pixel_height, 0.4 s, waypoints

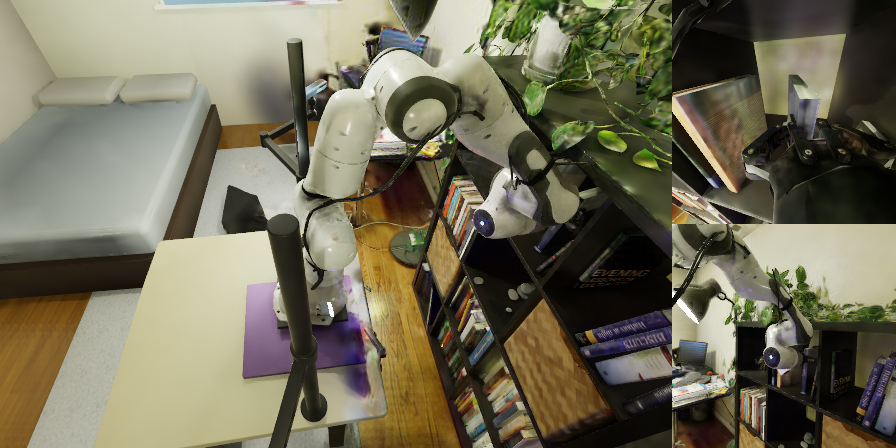R 667 624 662, 92 17 34, 34 2 -94, 26. Camera 1156, 0 72 69, 100 0 0

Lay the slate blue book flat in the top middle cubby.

R572208542496500505474
